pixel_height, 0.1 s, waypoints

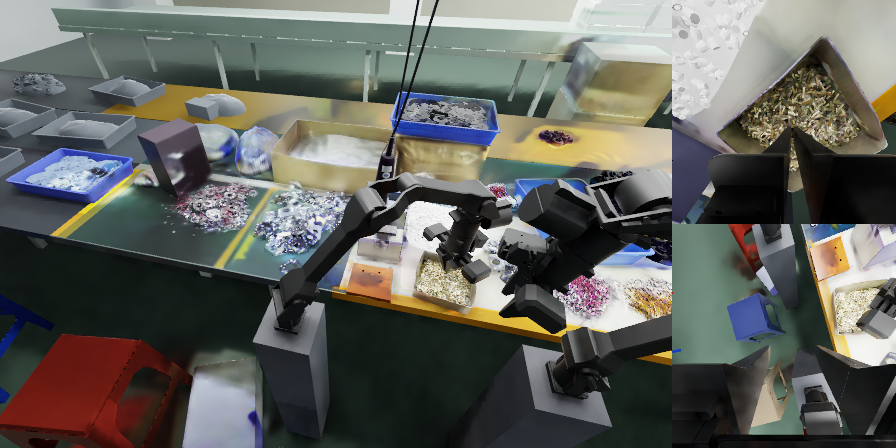R 290 467 304, -37 93 2, 46 17 87, 53. L 294 670 536, -3 100 -1, 46 1 -89, 1. Camera 715, 0 68 73, 100 0 0

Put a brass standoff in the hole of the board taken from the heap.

R508301248500499501499 L448270047499500499499
